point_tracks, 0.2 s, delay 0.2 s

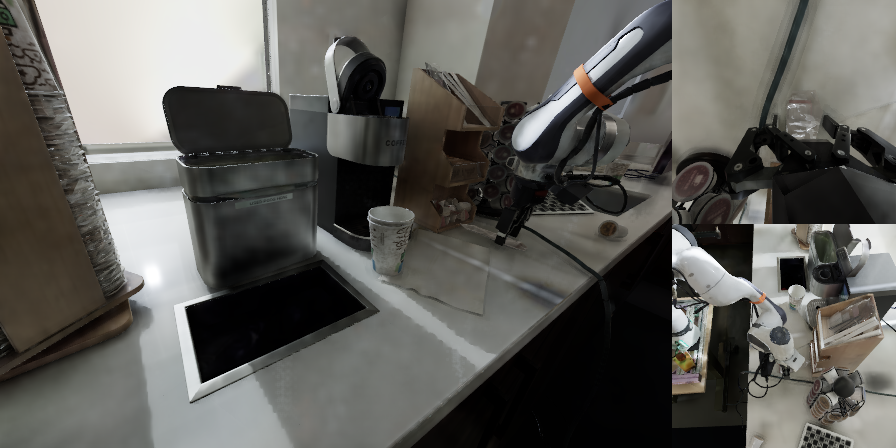R 444 40 706, -9 87 48, -79 23 -57, 81. Camera 320, 5 -91 -42
0: (525.5, 196.9, 0.649)
1: (513.7, 234.5, 0.735)
2: (497.2, 244.4, 0.677)

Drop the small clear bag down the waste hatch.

0: (523.3, 197.5, 0.649)
1: (511.3, 235.0, 0.735)
2: (495.6, 245.1, 0.677)
